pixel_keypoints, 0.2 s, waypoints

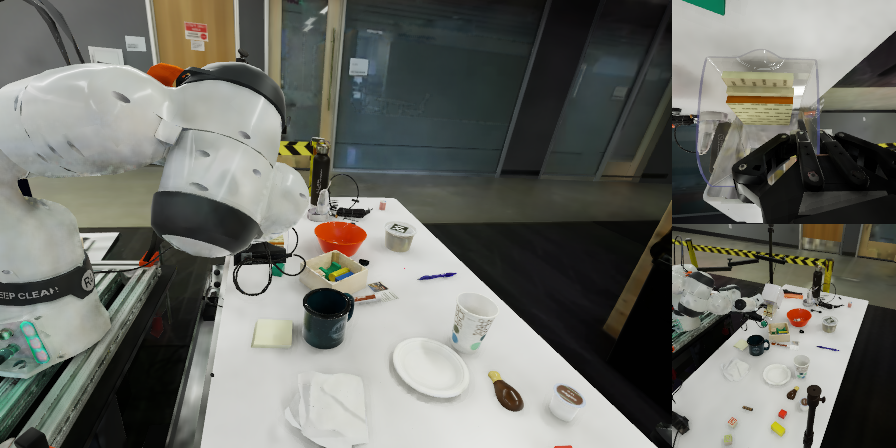R -255 21 1009, -28 11 95, -96 3 -29, 4. Camera 531, 9 -91 -40

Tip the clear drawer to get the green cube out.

R420504501420510500415509502
